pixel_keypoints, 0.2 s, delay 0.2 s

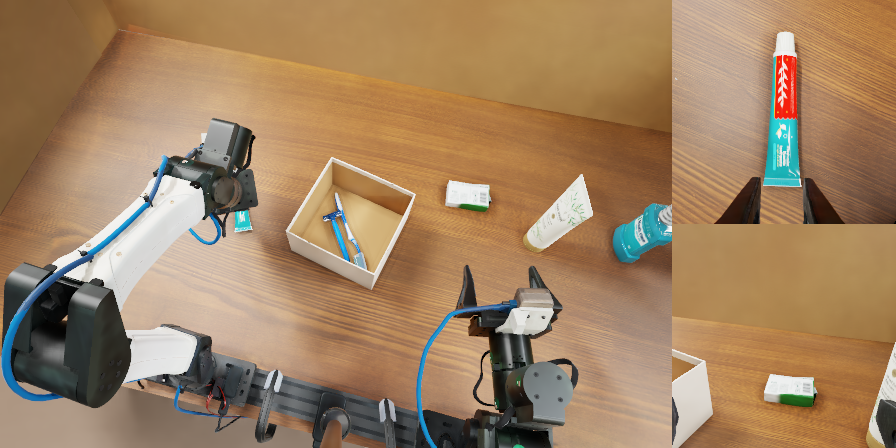R 254 78 664, 5 -90 43, 100 2 -7, 97. L -195 -53 814, -11 -2 99, 98 -17 11, 22. Camera 832, 0 -42 -91

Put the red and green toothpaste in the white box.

R673694500 L384454498409454498383461499
